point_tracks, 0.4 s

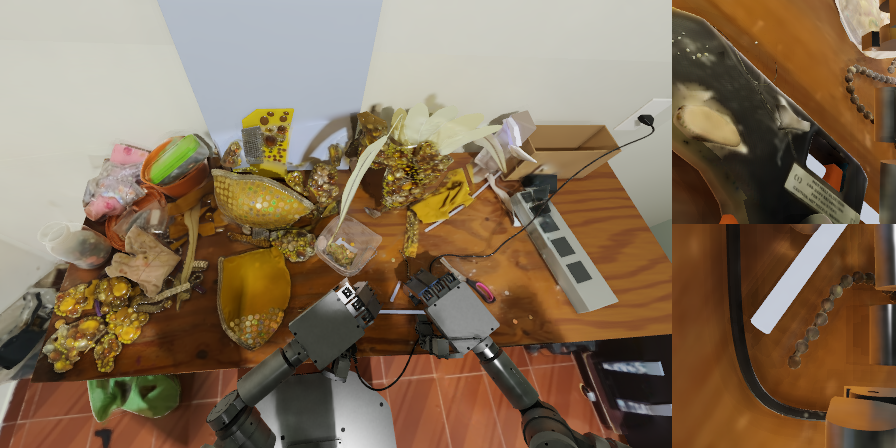R 189 189 670, -28 25 93, 6 97 -25, 19, tips -61 -76 128, -62 -99 124, -38 -117 124, -6 -90 65. L 33 194 630, 13 25 96, 46 -87 17, 18, tips -57 94 116, -57 116 114, -33 139 122, -11 105 33. Camera 674, 9 -44 -90
0: (451.6, 306.4, 0.559)
1: (416.9, 297.2, 0.675)
2: (419.1, 314.8, 0.666)
3: (-0.061, -0.076, 0.128)
4: (-0.062, -0.099, 0.124)
5: (-0.038, -0.117, 0.124)
6: (-0.006, -0.090, 0.065)
10: (346.0, 316.1, 0.515)
11: (355.3, 305.1, 0.634)
12: (347.3, 321.4, 0.627)
13: (-0.057, 0.094, 0.116)
14: (-0.057, 0.116, 0.114)
15: (-0.033, 0.139, 0.122)
16: (-0.011, 0.105, 0.033)

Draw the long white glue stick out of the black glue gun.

0: (451.2, 306.8, 0.561)
1: (416.6, 298.5, 0.677)
2: (418.7, 314.2, 0.668)
3: (-0.061, -0.079, 0.125)
4: (-0.060, -0.096, 0.120)
5: (-0.036, -0.112, 0.119)
10: (346.3, 316.1, 0.519)
11: (355.6, 304.2, 0.637)
12: (347.1, 321.9, 0.630)
13: (-0.057, 0.095, 0.115)
15: (-0.033, 0.138, 0.122)
16: (-0.011, 0.105, 0.032)
